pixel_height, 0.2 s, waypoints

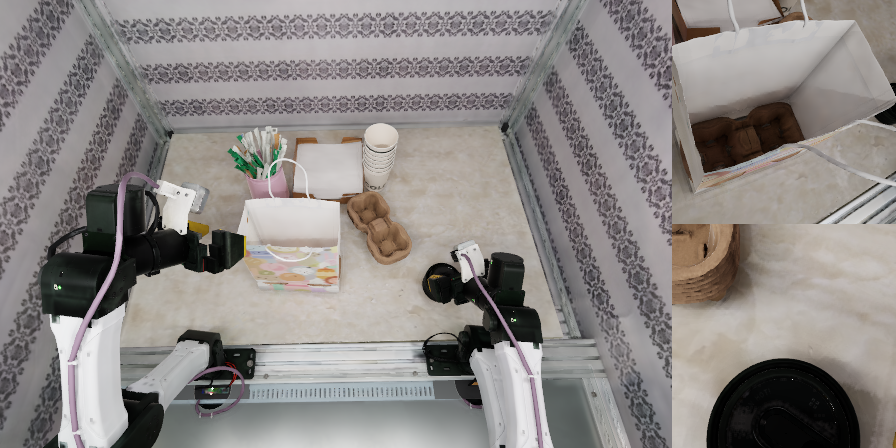R 262 834 342, -27 68 68, 93 0 37, 85. L -208 576 308, 53 64 55, 84 -34 -41, 93. Camera 948, -1 87 50, 100 1 0

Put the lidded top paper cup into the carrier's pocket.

R449273093498500500501 L221236372500500500500
